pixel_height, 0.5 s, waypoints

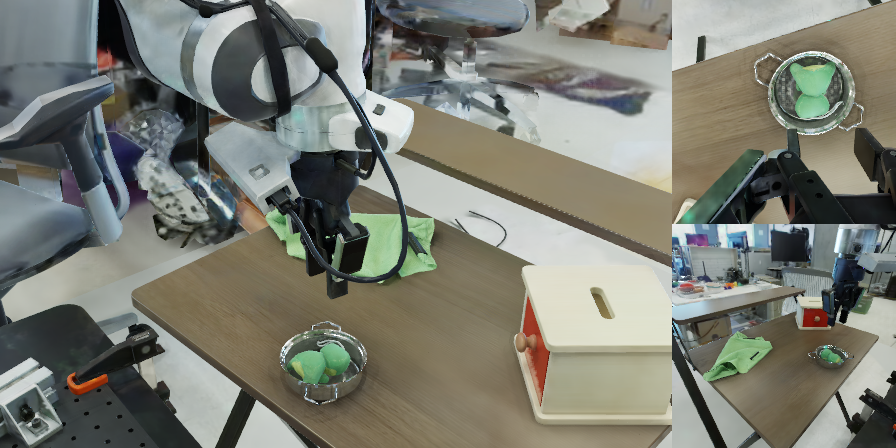R -11 509 749, 2 100 1, -48 0 88, 46. Camera 649, 0 51 86, 100 0 0

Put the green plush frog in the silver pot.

R322278139498500502499
